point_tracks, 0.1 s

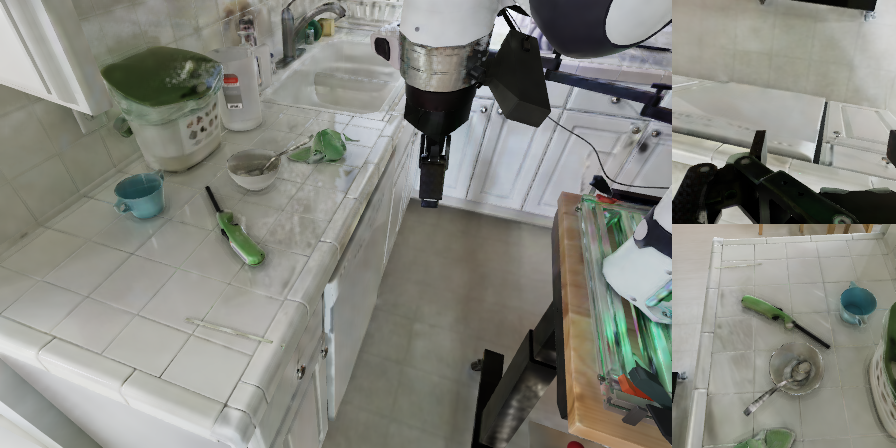R 135 -60 532, 14 60 79, -21 80 -57, 88. Camera 537, 0 -75 -66
0: (438.3, 110.5, 0.437)
1: (434.1, 155.0, 0.562)
2: (429.1, 211.2, 0.501)

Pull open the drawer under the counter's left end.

0: (428.7, 146.1, 0.438)
1: (421.3, 178.0, 0.566)
2: (412.6, 238.4, 0.510)
